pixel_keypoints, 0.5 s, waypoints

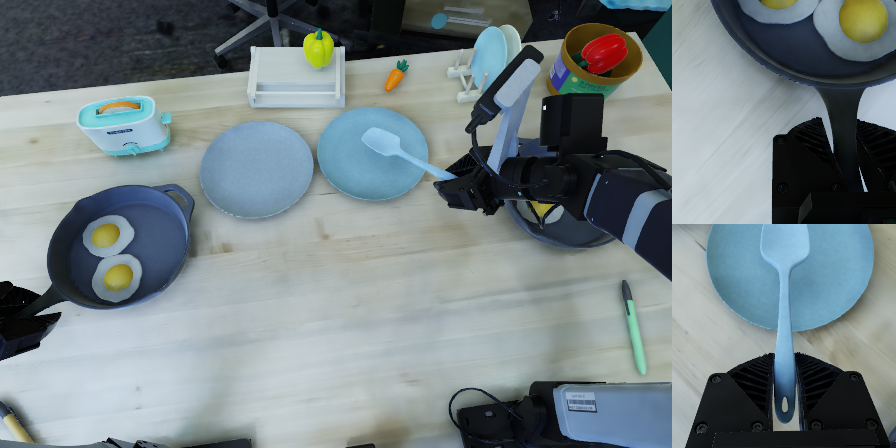R 172 -77 661, -57 -12 81, 62 -71 33, 17. L -438 127 619, 41 -9 91, 75 60 -28, 22. Camera 655, 0 -41 -91

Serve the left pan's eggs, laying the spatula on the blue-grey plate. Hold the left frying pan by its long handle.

R683459341606473380612458373 L160719415263678435255662426
